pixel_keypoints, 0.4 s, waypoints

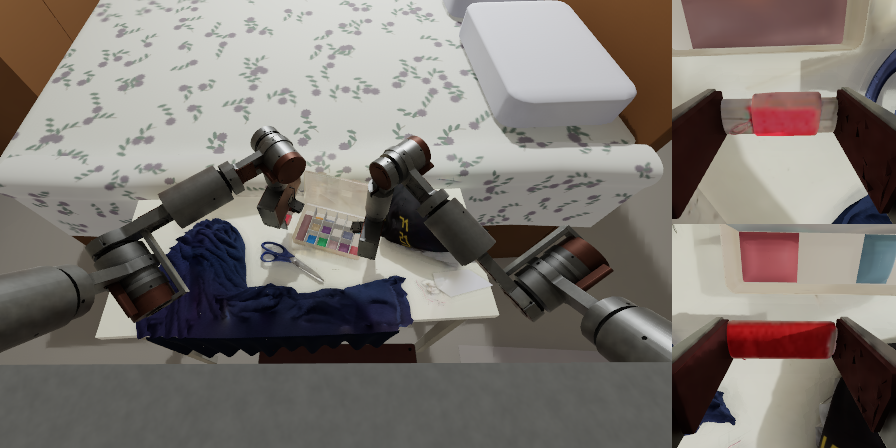R 92 55 858, 1 50 87, 27 -84 48, 50. L -137 -19 899, 1 49 87, -31 83 -47, 50. Base. Head 0 60. Camera 827, 0 -51 -86

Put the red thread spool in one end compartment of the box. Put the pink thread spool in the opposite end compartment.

R534491502529531514531518490 L451455493455498506459484484 B500500500 E500499
